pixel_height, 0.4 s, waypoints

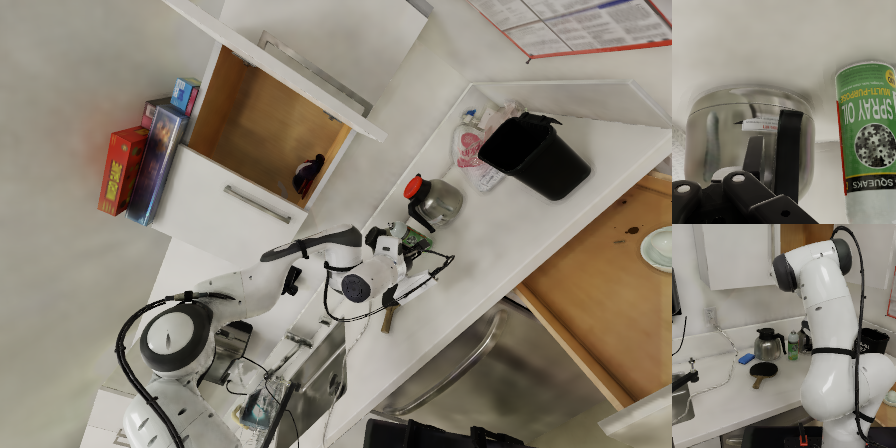R -272 474 719, 17 65 74, -97 -1 24, 76. Camera 599, -40 24 88, 52 86 0

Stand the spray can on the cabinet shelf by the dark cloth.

R403252141499491498499
